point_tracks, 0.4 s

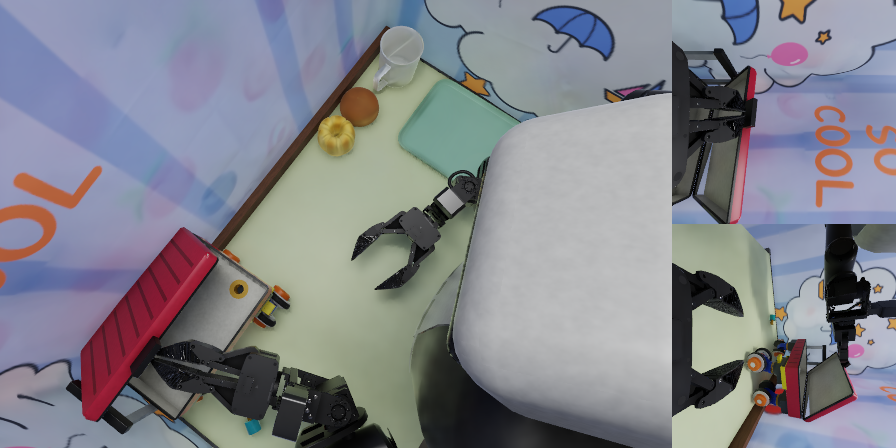R 57 99 768, -77 64 4, -62 -77 16, 69. L -243 184 533, -96 -27 -5, 25 -95 21, 4. Camera 871, 0 -21 -98
0: (411.5, 235.4, 0.763)
1: (379.0, 291.4, 0.761)
2: (350.5, 256.1, 0.775)
10: (244.6, 378.9, 0.539)
11: (163.1, 348.5, 0.536)
12: (157.1, 366.3, 0.531)

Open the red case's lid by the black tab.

0: (411.5, 235.3, 0.764)
1: (379.2, 291.5, 0.761)
2: (350.3, 255.8, 0.775)
10: (194.9, 355.1, 0.504)
11: (106.5, 322.4, 0.498)
12: (99.5, 341.1, 0.493)
